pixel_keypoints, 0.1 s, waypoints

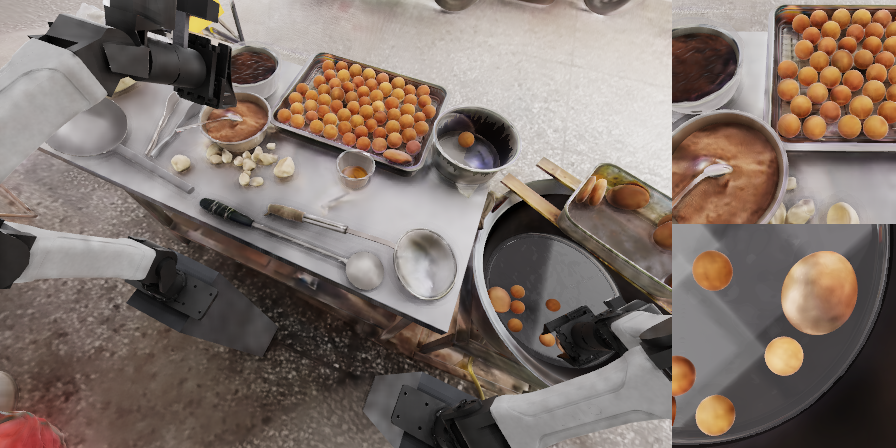R 540 300 765, 27 34 90, 40 81 -43, 54. L -219 -239 594, 29 -31 90, 92 36 -17, 42. Camera 946, 0 -45 -89

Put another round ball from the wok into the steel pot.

R737676534710652528731694530 L340309499400322500375309498
